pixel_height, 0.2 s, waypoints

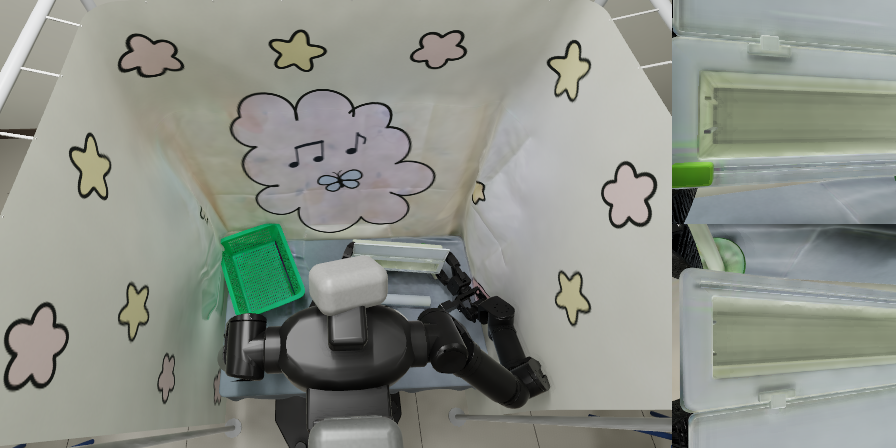R 402 1311 538, -45 16 88, 3 -98 19, 89. L 87 1311 566, 39 17 90, -2 98 -18, 89. Camera 1447, 1 89 45, 100 -1 0

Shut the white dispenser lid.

R432253142465498501475 L349248139465499501475
